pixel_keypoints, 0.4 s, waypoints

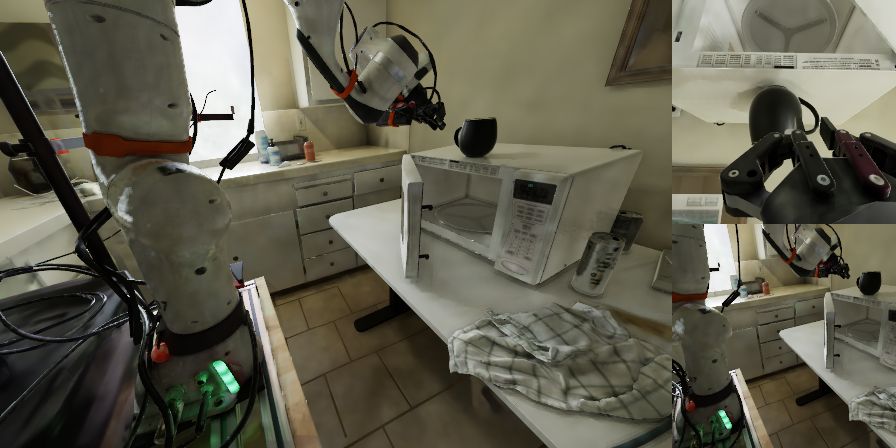R 318 -306 731, 77 38 51, -41 -32 85, 26. Camera 469, -9 -91 -41

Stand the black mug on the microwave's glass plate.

R571332617603357586595357584
